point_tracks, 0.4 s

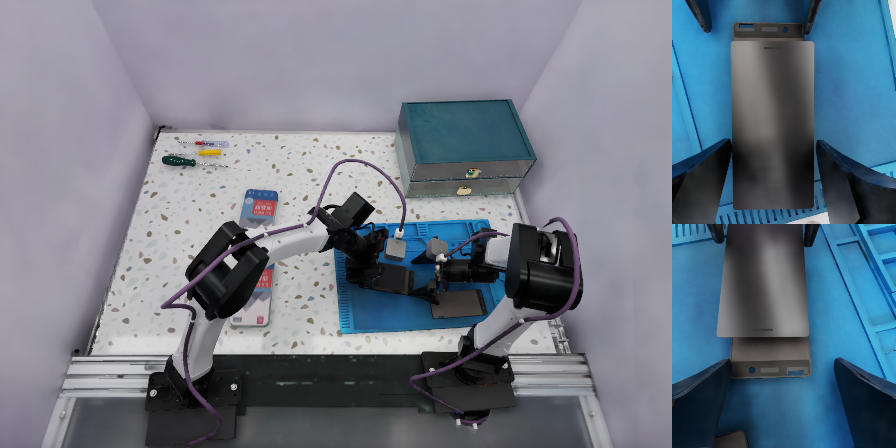R 198 135 1012, -92 4 38, 17 -85 50, 85. L 91 116 989, 67 49 56, -17 83 -53, 67. Camera 957, 2 -52 -86
0: (462.2, 277.1, 0.966)
1: (411.7, 295.9, 0.986)
2: (414.6, 258.2, 1.038)
10: (340.8, 248.2, 0.922)
11: (370.3, 286.2, 0.966)
12: (374.6, 255.1, 1.013)

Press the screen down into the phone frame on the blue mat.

0: (461.7, 279.3, 0.967)
1: (411.6, 299.1, 0.985)
2: (414.0, 261.3, 1.040)
10: (342.3, 247.4, 0.923)
11: (372.0, 282.5, 0.972)
12: (375.3, 255.7, 1.011)
